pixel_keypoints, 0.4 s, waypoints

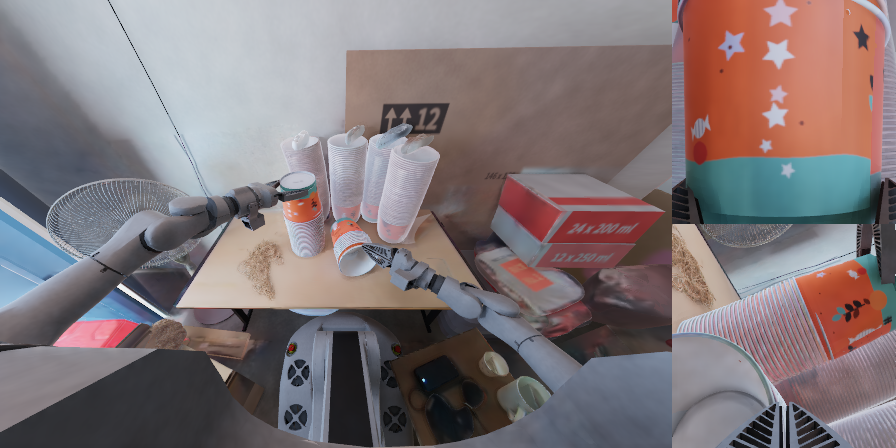R 111 84 701, -75 -37 55, 17 -91 -38, 3. L -162 -135 695, 50 -37 79, -86 -34 38, 119. Base. Camera 708, -1 -74 -67

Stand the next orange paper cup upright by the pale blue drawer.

R560558496529540500531529493 L417456429431434442462452434 B500500500
